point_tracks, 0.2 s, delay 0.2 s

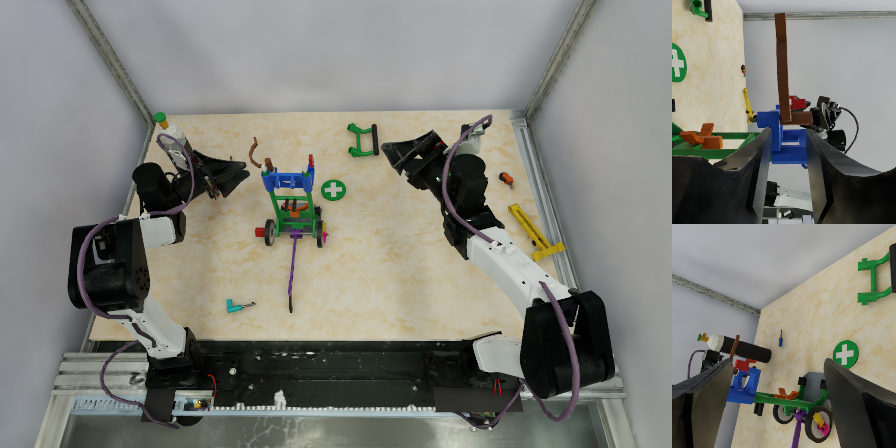R 131 -149 861, -40 -74 54, 58 26 77, 76. L -215 -126 926, 76 -58 29, -3 -48 -88, 29. Camera 946, -4 -49 -87
0: (427.6, 193.3, 0.796)
1: (387.2, 144.0, 0.824)
2: (408.1, 161.9, 0.899)
10: (195.4, 198.1, 0.891)
11: (238.6, 161.9, 0.905)
12: (243.7, 174.9, 0.948)

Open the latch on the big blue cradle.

0: (426.0, 191.1, 0.799)
1: (386.3, 147.4, 0.836)
2: (399.2, 155.3, 0.881)
10: (195.4, 198.2, 0.892)
11: (238.6, 161.9, 0.905)
12: (243.7, 175.0, 0.948)
